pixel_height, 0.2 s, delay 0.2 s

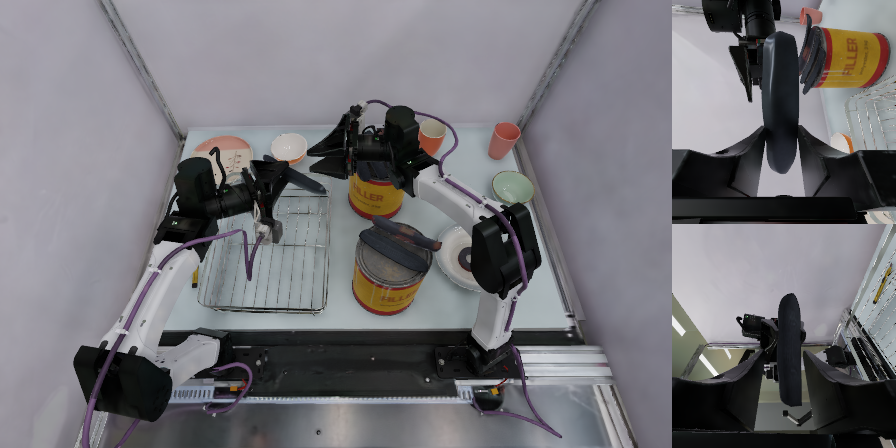R -59 604 527, -100 1 8, 1 100 -1, 47. L -122 611 490, 89 17 42, -11 98 -18, 38. Camera 953, -2 86 52, 100 2 0

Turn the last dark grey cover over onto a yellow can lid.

R315160344498501500499 L284173340503499500486
